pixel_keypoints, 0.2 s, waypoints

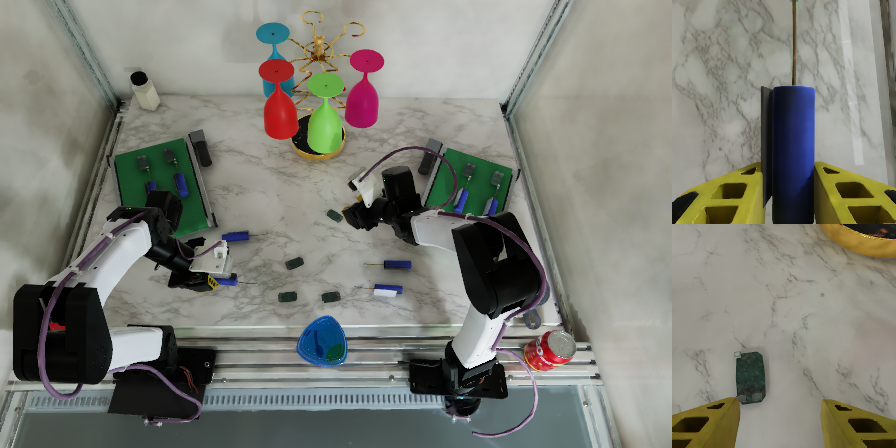R 44 -45 1044, -59 -15 80, 69 -61 39, 41. L -261 118 929, 47 48 74, -8 86 -50, 22. Camera 946, 3 -49 -87

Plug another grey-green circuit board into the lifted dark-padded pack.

R545488507501491501519464504 L339546500379587507381574495
